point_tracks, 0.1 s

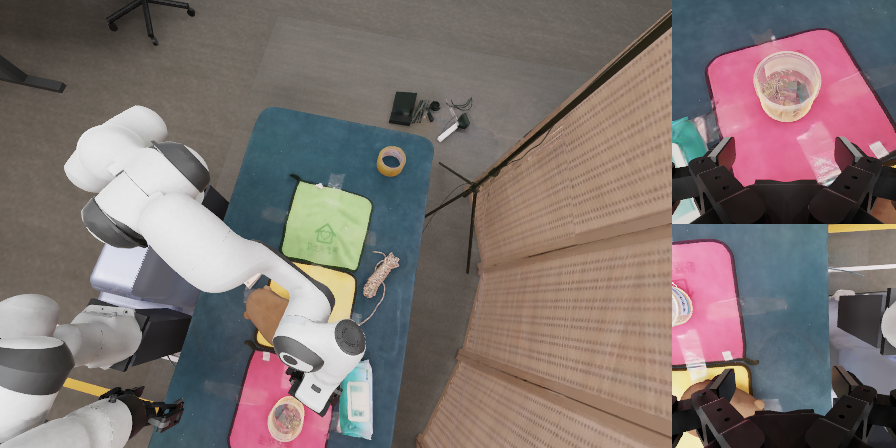R -379 373 633, -1 26 97, -96 -27 6, 85. L -75 440 779, -31 69 66, -85 -51 13, 85. Camera 1010, 0 -26 -97
0: (120.7, 419.4, 0.517)
1: (182.4, 405.4, 0.630)
2: (137.2, 390.5, 0.636)
10: (320.2, 374.7, 0.700)
11: (291.1, 379.0, 0.786)
12: (324.2, 402.3, 0.772)

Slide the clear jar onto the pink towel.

10: (319.8, 374.8, 0.699)
11: (291.1, 378.9, 0.786)
12: (324.2, 402.1, 0.772)
